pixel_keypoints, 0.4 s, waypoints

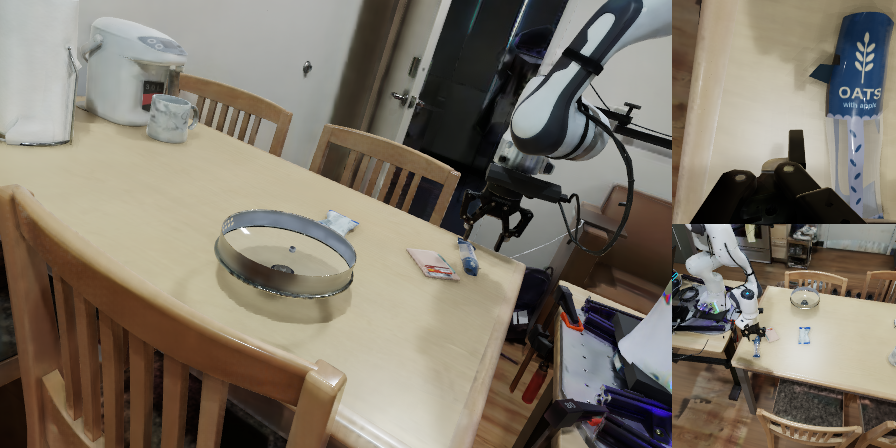R 309 39 971, -27 89 37, -94 -33 12, 63. Camera 363, 27 -89 -37

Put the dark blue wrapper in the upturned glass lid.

R662451512657536513623519510
